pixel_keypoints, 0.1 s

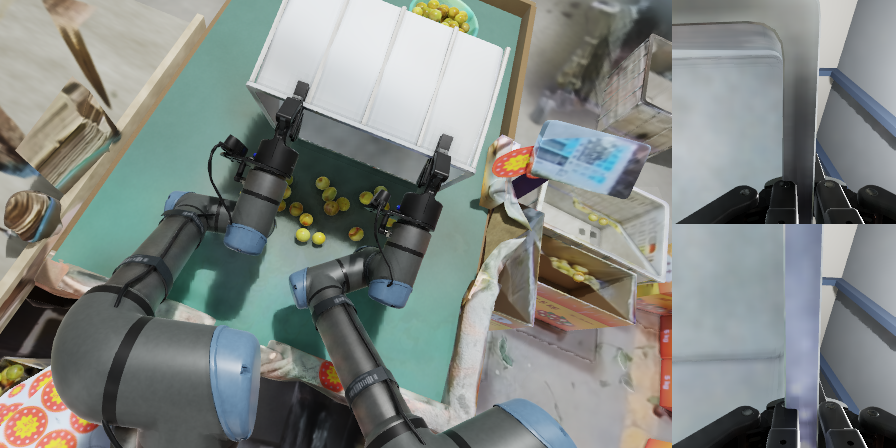R 205 -154 675, 35 -94 4, 2 -3 -100, 9. L -64 -252 672, 34 -94 3, 1 -3 -100, 9. Camera 858, 16 -35 -92

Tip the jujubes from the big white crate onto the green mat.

R585468506605382498608378511 L444389503466298510466304496
